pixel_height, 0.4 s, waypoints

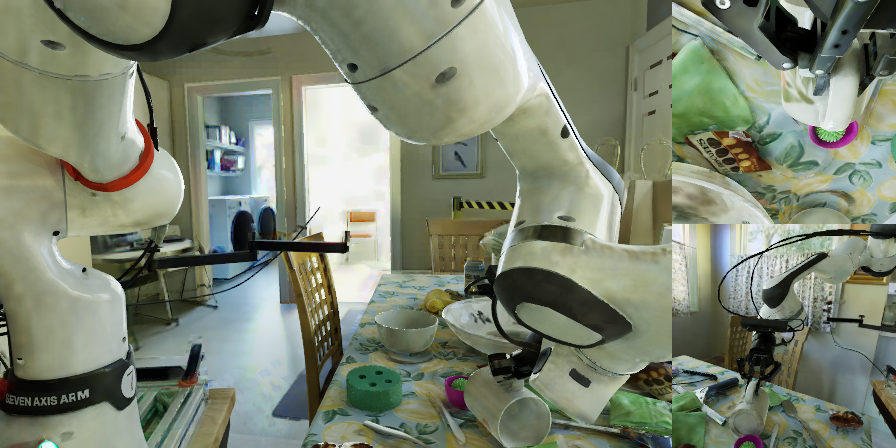R 245 278 587, -13 57 81, -99 0 -16, 18. Camera 375, 0 9 100, 100 3 0

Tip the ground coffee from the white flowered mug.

R510373097500500499485
